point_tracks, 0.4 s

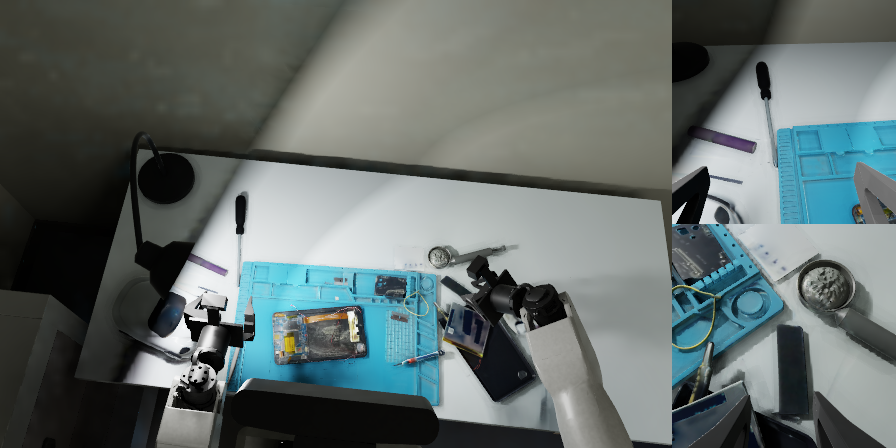R 294 148 1337, -49 -4 87, 65 -69 33, 38. L -219 152 1241, 11 -65 75, 99 13 -3, 89. Camera 1326, 2 -42 -91
0: (511.5, 300.4, 1.232)
1: (463.3, 301.7, 1.328)
2: (478.6, 282.6, 1.347)
10: (212.3, 346.9, 1.151)
11: (254.5, 303.0, 1.239)
12: (201.2, 295.7, 1.243)

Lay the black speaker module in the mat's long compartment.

0: (509.8, 295.3, 1.245)
1: (462.4, 298.5, 1.340)
2: (477.1, 279.1, 1.359)
